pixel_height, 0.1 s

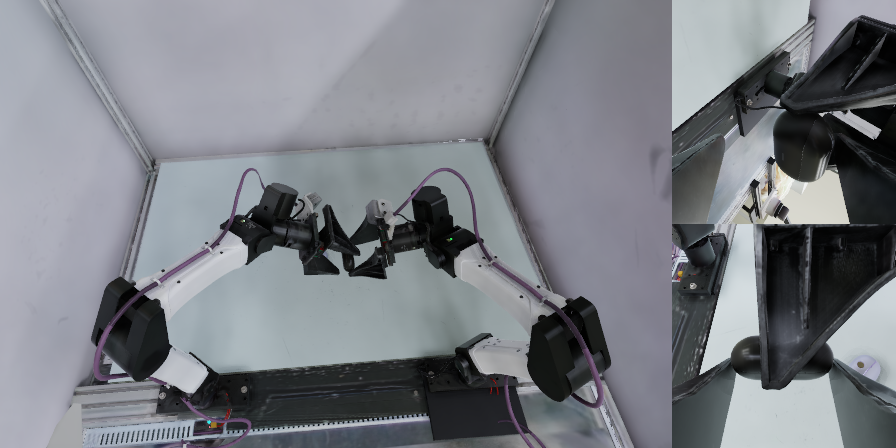R 21 726 403, -98 18 -11, -11 1 99, 68. L 4 738 404, 85 52 10, 52 -85 8, 80. Camera 956, -1 83 56, 100 2 0

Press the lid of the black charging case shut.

R351257230500500500459 L338260222500501500501
